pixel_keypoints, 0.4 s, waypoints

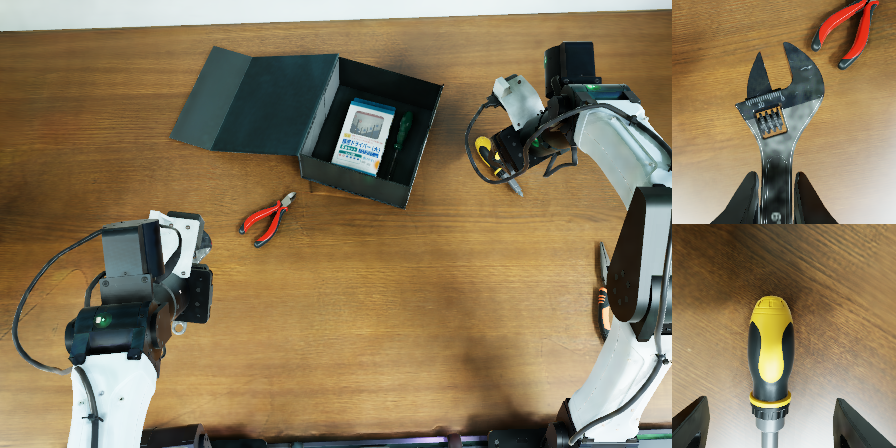R 273 -117 961, -18 8 98, 86 -47 19, 58. L -201 72 823, 6 -13 99, 99 9 -4, 16. Camera 924, 0 -36 -93

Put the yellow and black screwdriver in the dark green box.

R697368538643408534679378532 L358565516391540514376537513
